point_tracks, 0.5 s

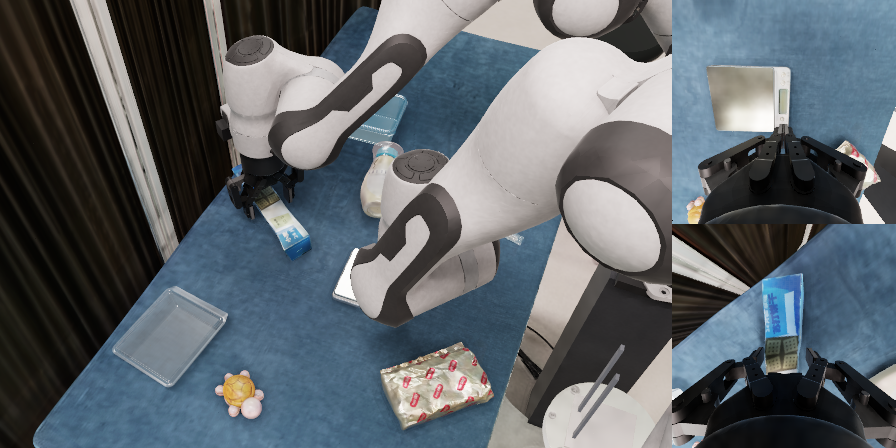R -119 -37 1192, 1 63 78, 86 -40 32, 66. L 101 132 1057, 0 62 79, 94 28 -22, 1. Camera 942, 0 -62 -78
0: (263.2, 155.4, 1.099)
1: (247.7, 212.9, 1.178)
2: (290.6, 194.0, 1.206)
10: (406.4, 264.6, 0.963)
11: (406.4, 310.0, 1.055)
12: (393.5, 306.0, 1.059)

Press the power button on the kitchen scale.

0: (263.1, 156.2, 1.100)
1: (247.5, 213.5, 1.180)
2: (290.4, 194.6, 1.207)
10: (405.4, 267.2, 0.969)
11: (405.2, 311.9, 1.061)
12: (392.9, 308.0, 1.066)
